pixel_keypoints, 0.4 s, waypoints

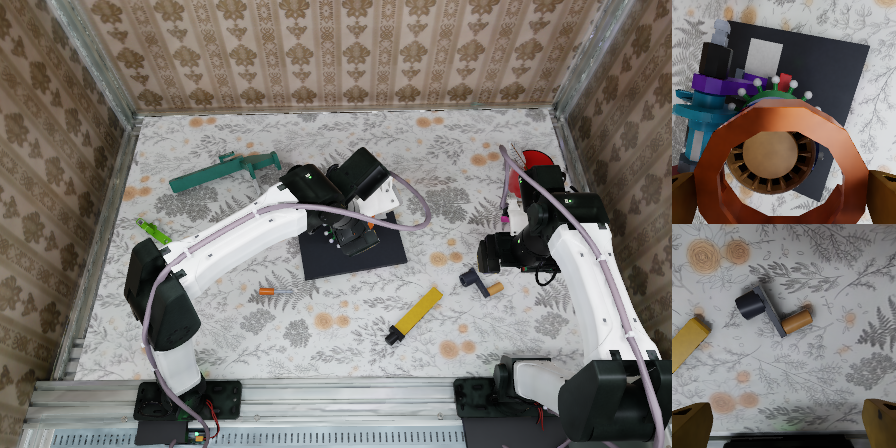R 321 75 869, 2 37 93, 100 -1 -1, 75. L 31 -12 889, 22 8 97, 43 89 -17, 81. Camera 965, -2 -50 -87

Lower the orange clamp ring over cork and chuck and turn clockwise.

R698528500649561500699560500 L504479507523507512510465501
